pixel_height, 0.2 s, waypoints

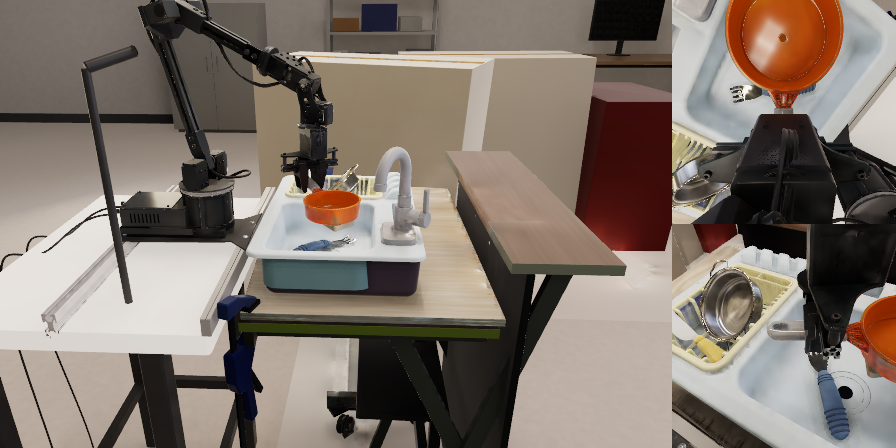R -46 276 835, -2 100 0, -88 -2 -47, 19. Camera 421, 0 39 92, 100 1 0

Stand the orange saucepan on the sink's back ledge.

R317179145500490500481
